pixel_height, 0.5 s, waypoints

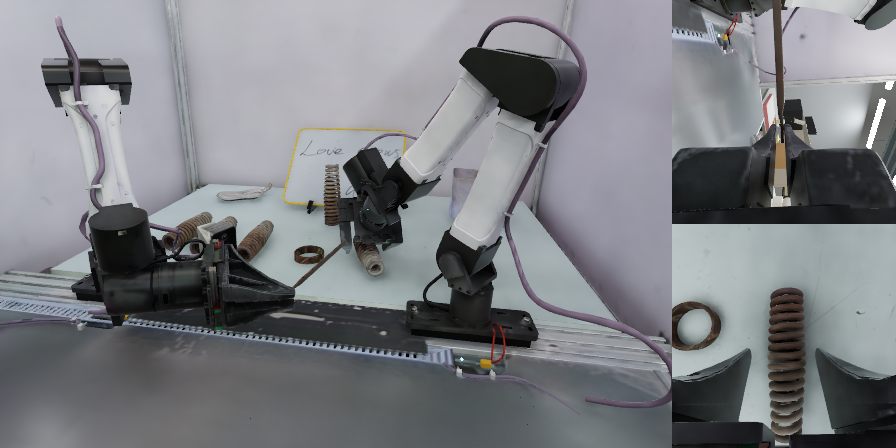R 65 362 824, -11 58 81, 99 0 13, 74. L -61 249 422, 97 3 23, 5 -100 -7, 4. Camera 403, 0 36 93, 100 0 0

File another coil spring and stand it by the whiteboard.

R368251029499501499499 L284295153500499500496
